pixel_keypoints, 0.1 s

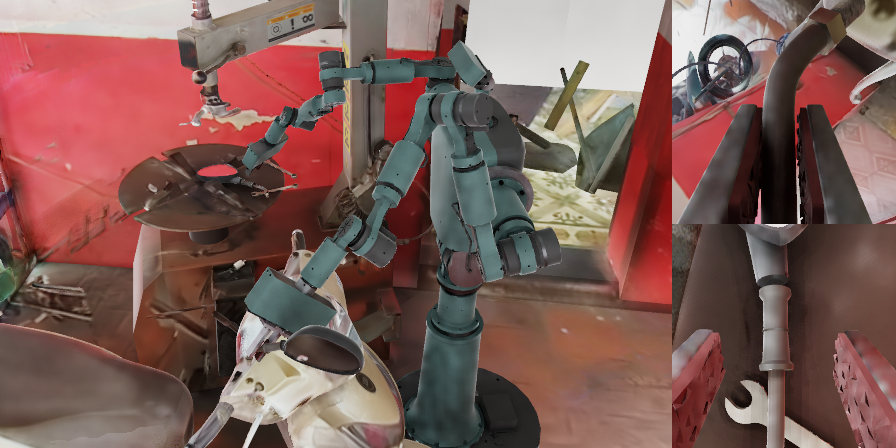R -269 -180 2475, -43 53 73, 57 -46 68, 36. L -143 230 1368, -60 79 12, 72 46 53, 10. Camera 1334, 0 -83 -56

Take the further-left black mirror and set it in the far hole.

R431385500413422501423413499 L464619500430700498421694502
